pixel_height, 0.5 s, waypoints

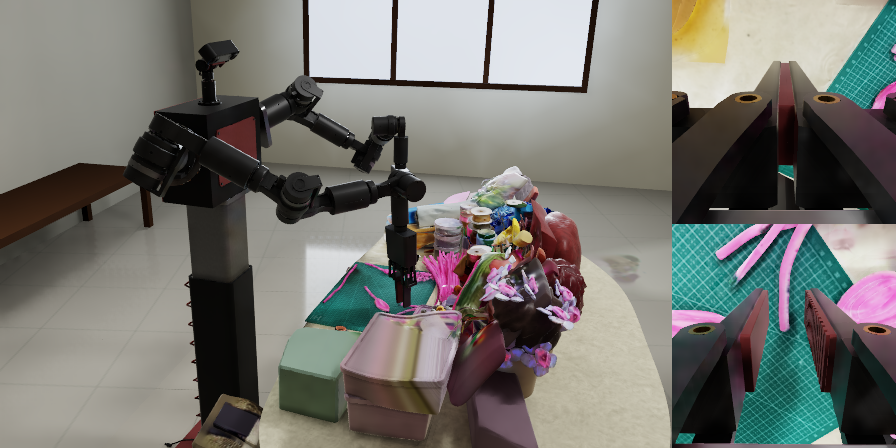R 191 839 1673, 7 100 6, 52 1 -86, 22. L 213 779 2073, 1 100 -1, 17 -1 -99, 0. Camera 888, 0 34 94, 100 0 0

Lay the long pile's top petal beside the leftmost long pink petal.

R404309018500500500499 L399230109
